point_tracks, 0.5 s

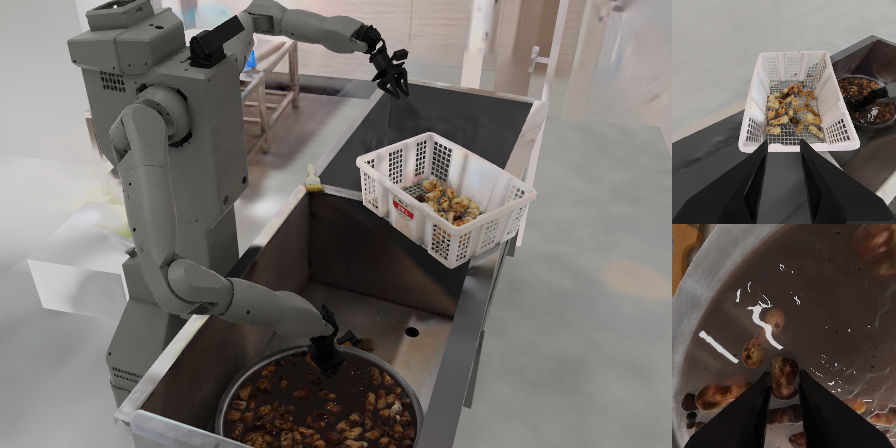R -21 430 1901, 10 79 61, 52 48 -71, 28. L 208 -409 2079, 48 86 -17, -80 35 -49, 39. Camera 1149, 0 -83 -56
0: (324.3, 344.9, 1.828)
1: (324.6, 367.6, 1.918)
2: (333.1, 378.3, 1.884)
10: (383.0, 63.3, 2.100)
11: (394.8, 96.6, 2.065)
12: (408.7, 92.0, 2.094)

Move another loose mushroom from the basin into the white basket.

0: (324.4, 340.9, 1.822)
1: (325.1, 364.4, 1.910)
2: (332.9, 374.2, 1.879)
10: (383.0, 63.3, 2.100)
11: (394.6, 96.7, 2.064)
12: (408.8, 92.0, 2.094)
